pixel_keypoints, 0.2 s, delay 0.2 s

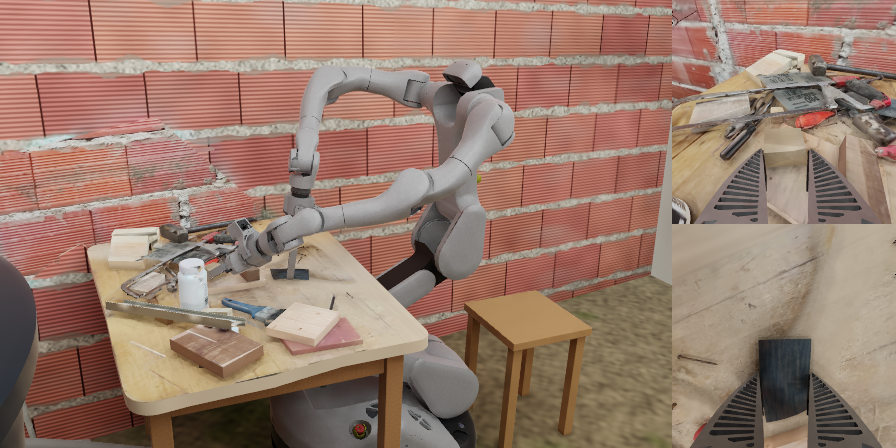R -135 139 1943, -14 93 34, 3 34 -94, 60. L -336 138 1865, -62 34 70, 65 -27 71, 56. Camera 816, 0 -94 -34

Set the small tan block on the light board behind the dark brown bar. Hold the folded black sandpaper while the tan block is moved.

R460514500455562498455577502 L405552500393565499375576503
